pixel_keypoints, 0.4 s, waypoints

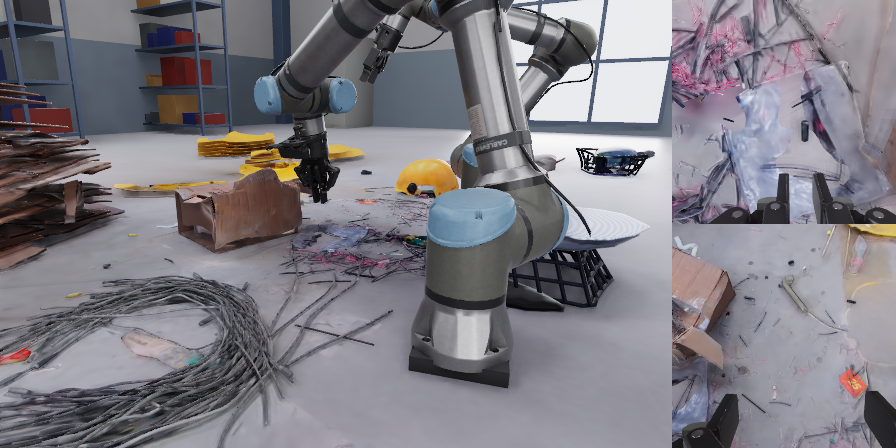R 96 -452 1449, -44 81 38, 34 -24 91, 87. L -42 -69 1204, 11 91 39, -83 -13 54, 20. Camera 377, 0 -96 -26

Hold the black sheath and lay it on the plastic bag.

L488330446487399458503400454
